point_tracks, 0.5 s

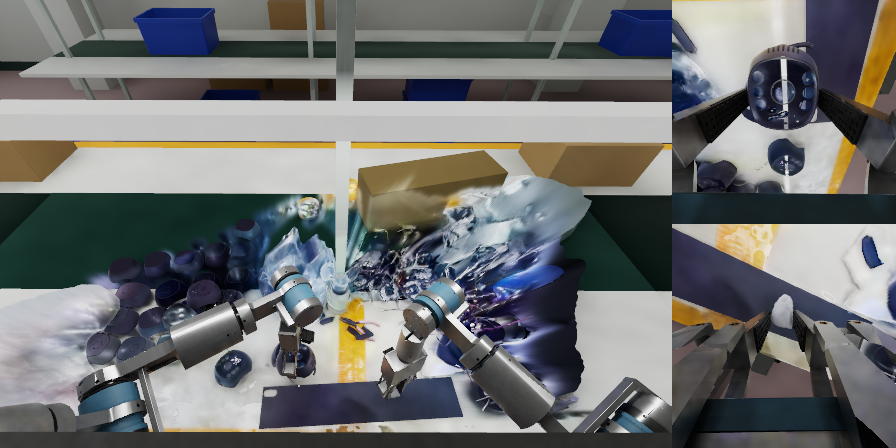R 142 419 802, 0 71 70, 90 -30 31, 30. L -111 365 860, -4 73 69, -5 68 -73, 83. Base. Camera 933, 0 -71 -70
0: (399.5, 372.8, 0.717)
1: (384.3, 396.1, 0.794)
2: (401.1, 386.8, 0.809)
10: (292.4, 338.1, 0.778)
11: (291.9, 379.6, 0.823)
12: (297.5, 341.3, 0.898)
base: (0.000, 0.000, 0.000)

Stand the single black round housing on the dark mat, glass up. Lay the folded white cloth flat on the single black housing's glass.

0: (399.5, 372.8, 0.717)
1: (386.6, 394.8, 0.796)
2: (398.8, 388.1, 0.807)
10: (335.8, 374.2, 0.694)
11: (328.1, 411.8, 0.749)
12: (343.4, 376.4, 0.806)
